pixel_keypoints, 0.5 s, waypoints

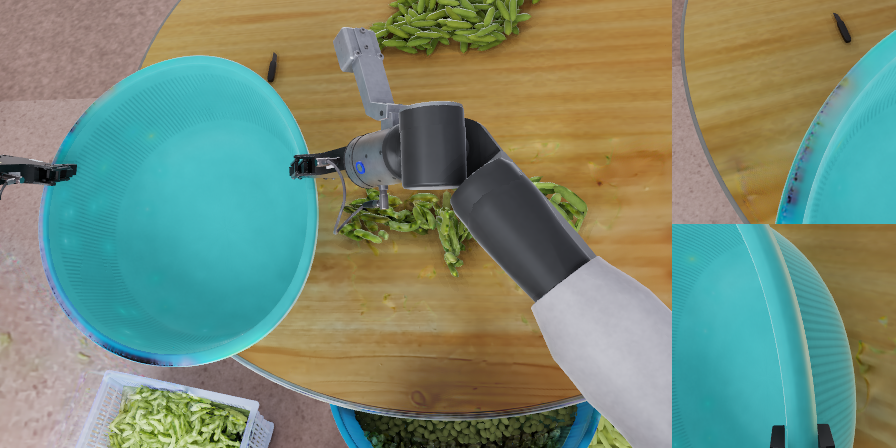R -37 -66 811, -50 4 87, 87 0 50, 18. L -384 -77 886, 33 -11 94, 93 19 -31, 21. Camera 857, -19 -48 -86

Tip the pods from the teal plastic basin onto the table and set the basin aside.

R523424547468433546482436535 L180437548249436549237432540
